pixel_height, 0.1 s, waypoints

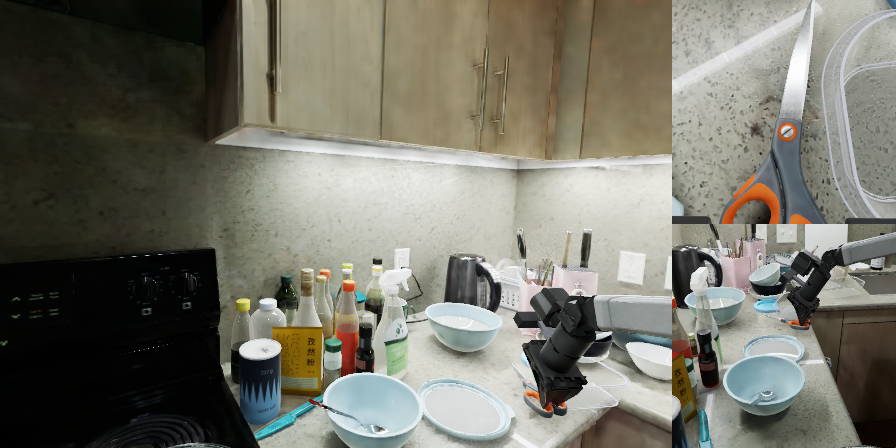R 454 436 637, 0 86 50, 100 -1 1, 17. Camera 475, 0 11 99, 100 -2 0

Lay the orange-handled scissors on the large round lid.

R546384079507499501483
